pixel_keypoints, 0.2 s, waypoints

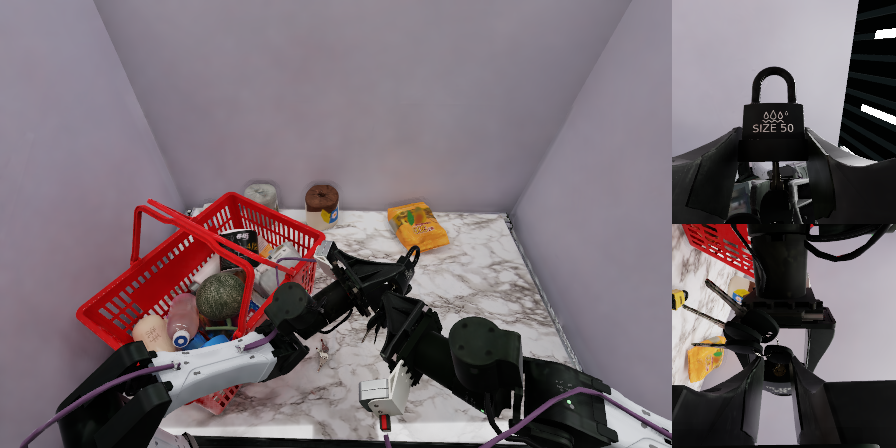R 85 133 539, -69 -23 69, -37 -70 -61, 25. L 107 90 576, 83 -55 13, -33 -66 -67, 57. Camera 826, 1 -70 -72

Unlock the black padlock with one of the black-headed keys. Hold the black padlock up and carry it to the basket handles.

R626665514560621503555605518 L505639498558564505566593486
